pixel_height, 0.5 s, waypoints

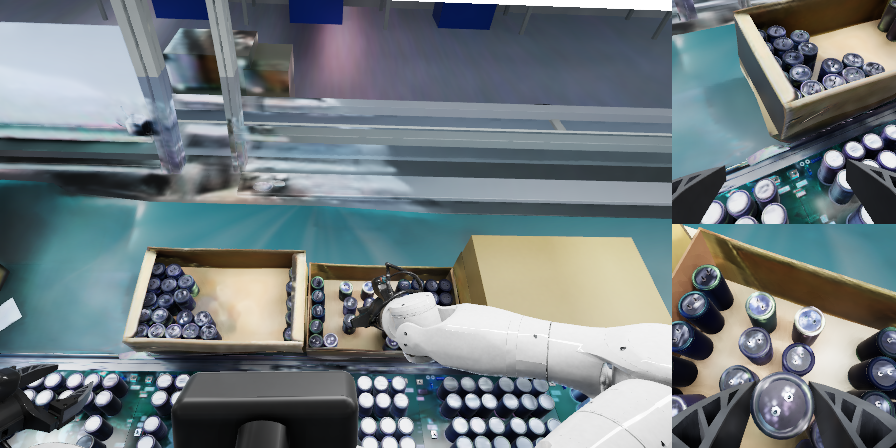R 115 786 475, -18 77 61, 94 -6 35, 34. L -456 724 285, 28 60 75, 93 3 -37, 90. Camera 951, 3 73 69, 100 -3 0

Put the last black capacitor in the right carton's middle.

R371322087501500500487
